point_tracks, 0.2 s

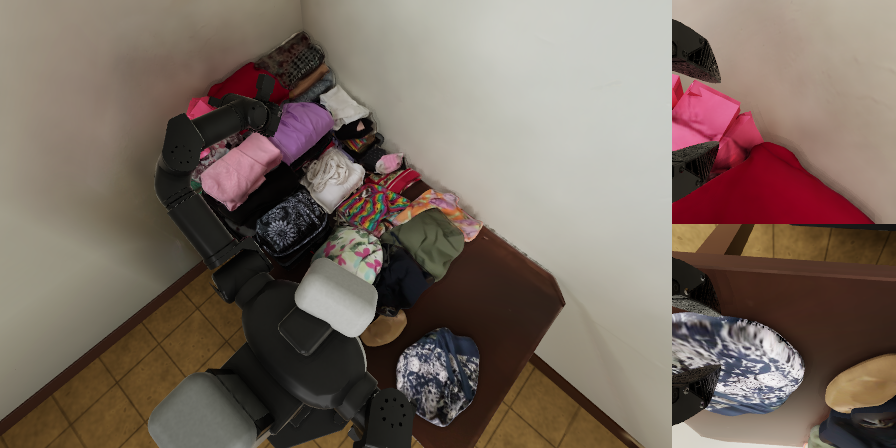R 235 587 1061, 45 -30 84, 38 -79 -49, 50. L -402 -405 1109, -79 -38 49, 51 6 86, 60. Camera 1250, 0 -41 -91
0: (397.4, 436.1, 0.960)
1: (403.1, 410.3, 1.078)
2: (413.6, 399.2, 1.044)
10: (240.4, 112.4, 1.050)
11: (226.9, 108.9, 1.143)
12: (207.7, 100.2, 1.075)

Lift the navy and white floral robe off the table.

0: (397.8, 434.1, 0.968)
1: (403.4, 408.8, 1.086)
2: (413.8, 397.6, 1.052)
10: (245.5, 110.7, 0.990)
11: (234.7, 107.6, 1.090)
12: (212.7, 101.8, 1.027)
